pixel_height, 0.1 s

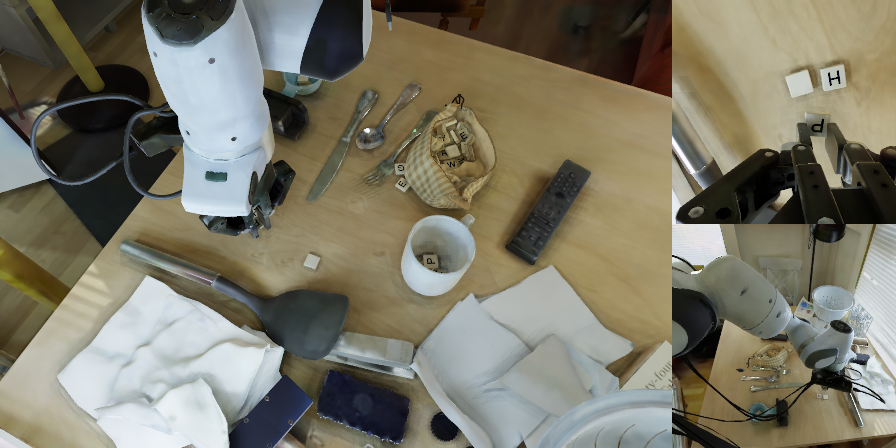R -110 557 298, -1 100 -1, 75 1 66, 18. Camera 596, 0 88 47, 100 0 0

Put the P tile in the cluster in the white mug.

R276200108502514499482
